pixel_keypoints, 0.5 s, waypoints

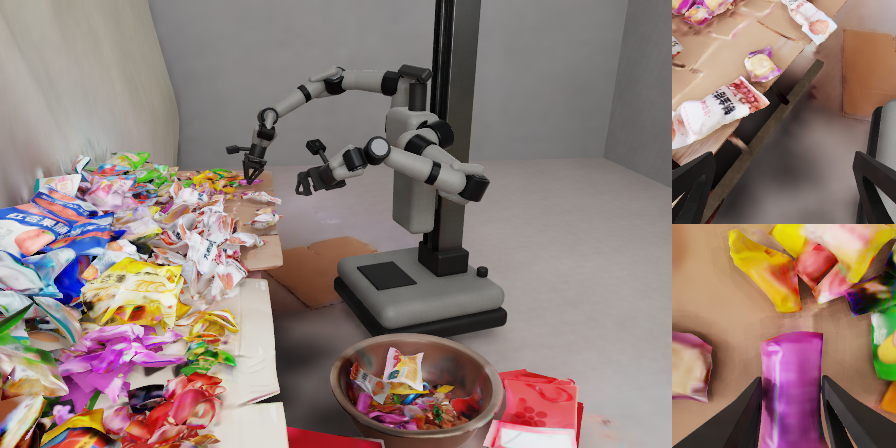R -316 -157 2135, -32 93 16, -32 -27 91, 38. L -71 -103 1687, -53 31 79, 77 -22 60, 89. Camera 613, 0 -94 -34

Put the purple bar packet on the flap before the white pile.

R419387418416441413406438402 L497422500491441502459452498
